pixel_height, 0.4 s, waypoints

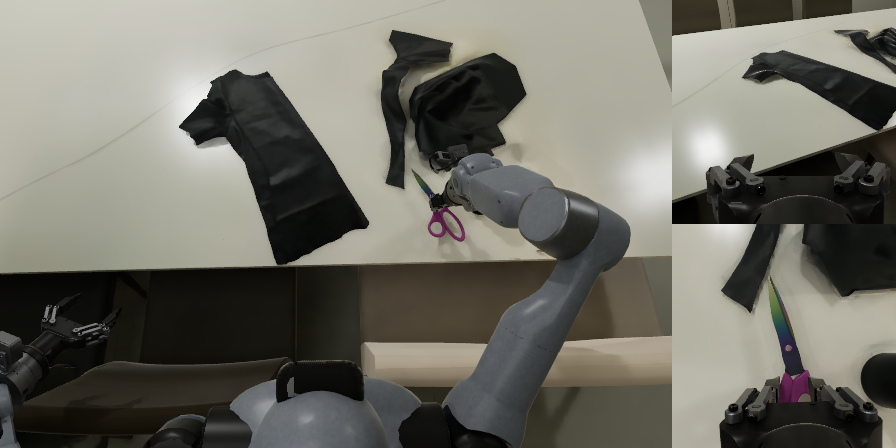R 256 1212 599, -7 96 25, 96 0 26, 32. L -480 1030 299, 30 57 76, 94 -3 -34, 90. Camera 1259, -1 91 41, 100 1 0

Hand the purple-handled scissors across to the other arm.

R438205052501500501468
